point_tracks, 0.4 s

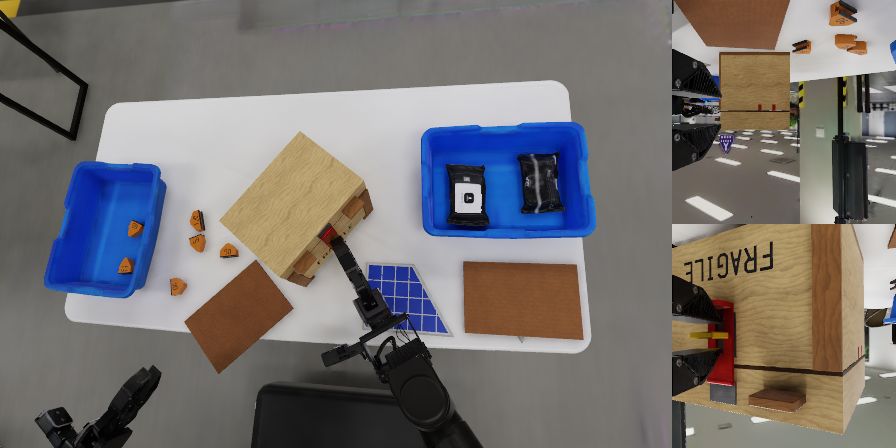R 6 42 765, -46 -84 29, -17 -24 -96, 23. L -355 287 734, 57 -82 10, -16 -24 -96, 23. Camera 855, -17 -24 -96
0: (368.7, 299.6, 0.730)
1: (341.0, 247.1, 0.785)
2: (337.4, 243.1, 0.744)
10: (108.6, 430.8, 0.721)
11: (141.1, 377.3, 0.713)
12: (155.5, 374.1, 0.754)

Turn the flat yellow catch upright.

0: (368.9, 299.5, 0.730)
1: (340.2, 246.2, 0.776)
2: (338.4, 244.2, 0.755)
10: (108.6, 430.8, 0.721)
11: (140.9, 377.3, 0.712)
12: (155.6, 374.0, 0.755)
